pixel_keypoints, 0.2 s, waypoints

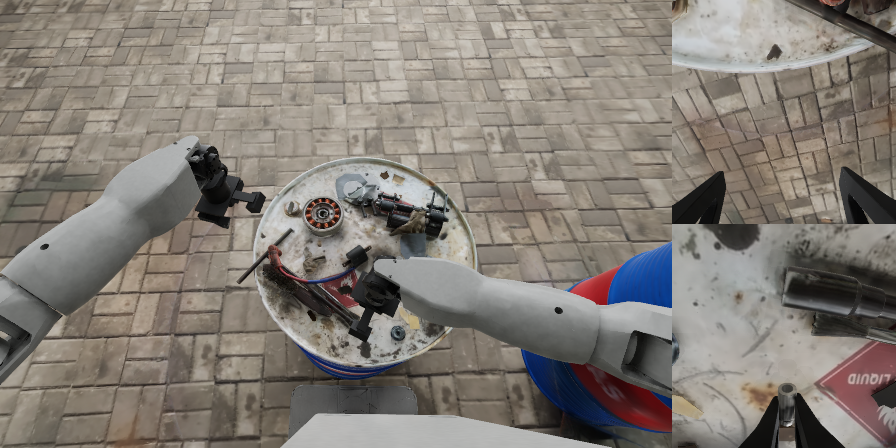R 92 193 808, 1 46 89, -89 -41 21, 9. L -261 -27 813, 1 45 89, -24 87 -44, 69. Base. Head 0 64. Camera 837, -1 -45 -89

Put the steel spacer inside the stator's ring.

R544595500542619501534614499 L378443500386509498402459502 B500500500
